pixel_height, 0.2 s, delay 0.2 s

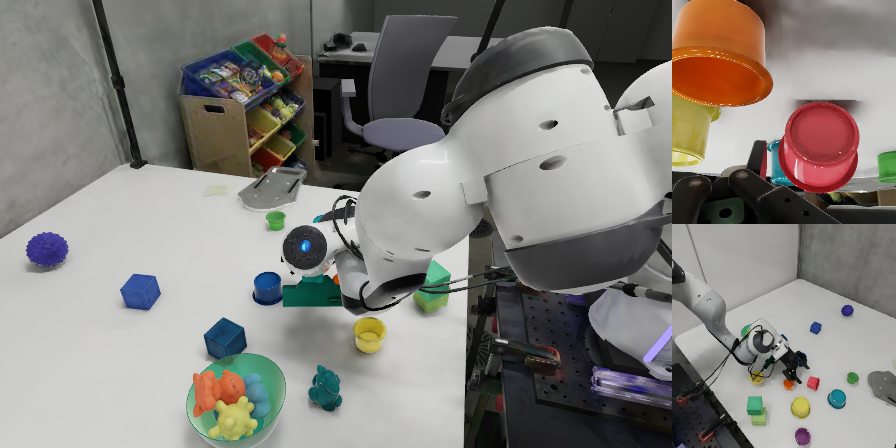R -44 608 771, 1 65 76, -100 0 1, 88. Camera 659, 0 55 83, 100 0 0

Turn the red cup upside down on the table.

R318255050501497500499
